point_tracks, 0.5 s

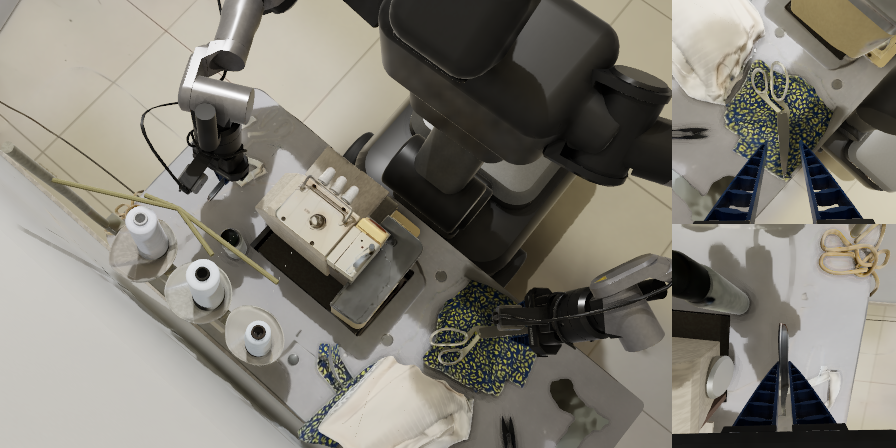R -234 -96 1396, -10 45 89, -84 -52 17, 11. L 343 197 1287, -43 25 87, -5 -97 25, 39. Camera 1410, 0 -26 -97
0: (220.9, 146.3, 1.290)
1: (230.0, 181.7, 1.394)
2: (218.1, 174.3, 1.399)
10: (557.9, 318.2, 1.183)
11: (511.7, 310.8, 1.295)
12: (515.3, 341.6, 1.280)

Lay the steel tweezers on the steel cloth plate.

0: (237.4, 124.2, 1.229)
1: (244.8, 170.8, 1.320)
2: (235.4, 168.2, 1.323)
10: (558.0, 318.3, 1.183)
11: (511.8, 310.6, 1.295)
12: (515.4, 342.0, 1.280)
